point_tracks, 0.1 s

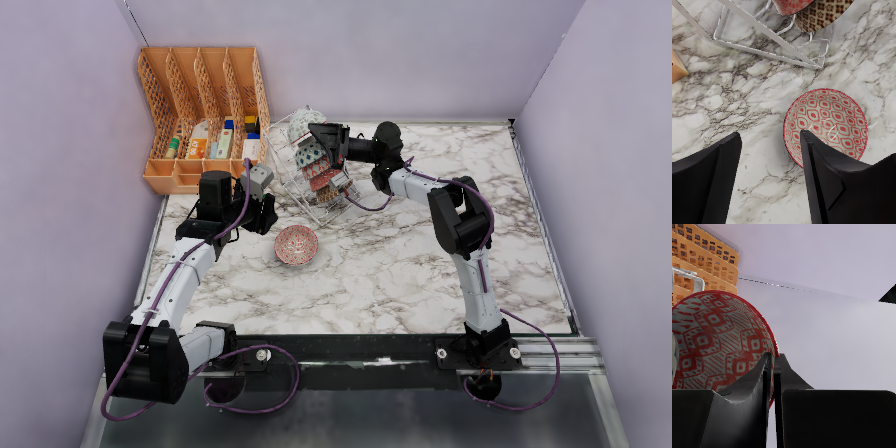R -59 -231 922, -99 -11 -9, 11 -13 -99, 5. L -170 -30 924, 47 -31 82, 84 45 -31, 50. Camera 961, 0 -49 -87
0: (360.0, 136.6, 0.933)
1: (311.8, 132.0, 0.935)
2: (312.2, 128.2, 0.910)
10: (232.9, 227.3, 0.826)
11: (278.2, 218.1, 0.913)
12: (256.1, 205.6, 0.935)

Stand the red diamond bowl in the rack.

0: (358.7, 144.7, 0.957)
1: (311.8, 140.8, 0.958)
2: (312.0, 137.9, 0.938)
10: (240.0, 229.7, 0.859)
11: (285.8, 224.8, 0.941)
12: (265.6, 213.5, 0.972)
